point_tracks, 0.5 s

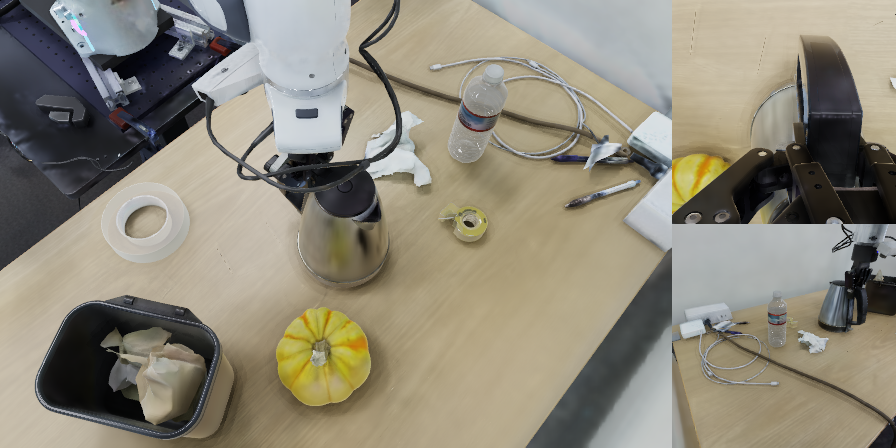R -31 -66 689, 0 45 89, 67 -67 34, 31. Camera 743, 0 -45 -89
0: (309.3, 119.3, 0.582)
1: (300.0, 187.4, 0.681)
2: (325.7, 163.5, 0.698)

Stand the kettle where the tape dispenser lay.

0: (309.4, 119.5, 0.582)
1: (292.0, 195.0, 0.675)
2: (333.3, 156.4, 0.703)
